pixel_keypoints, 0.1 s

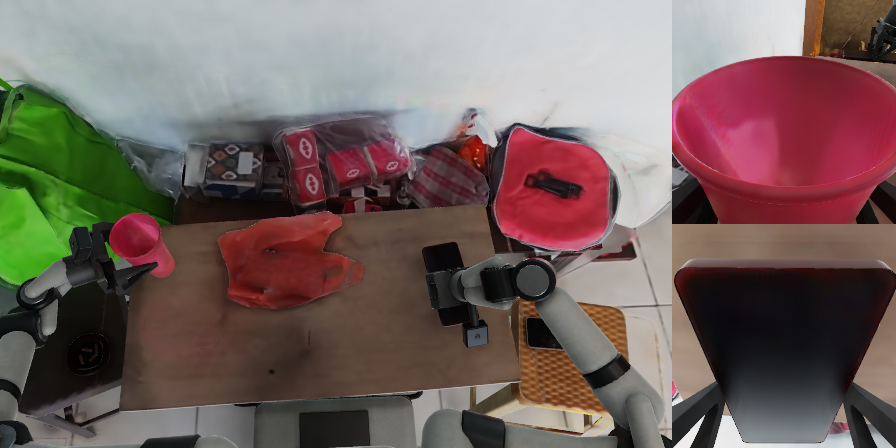R 230 122 1011, -5 11 99, -98 18 -7, 74. L -354 44 942, 90 -31 32, 42 83 -36, 76. Camera 1048, -1 -40 -92

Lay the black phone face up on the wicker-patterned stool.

R653599502653594500614600504 L243568500317562503305509497
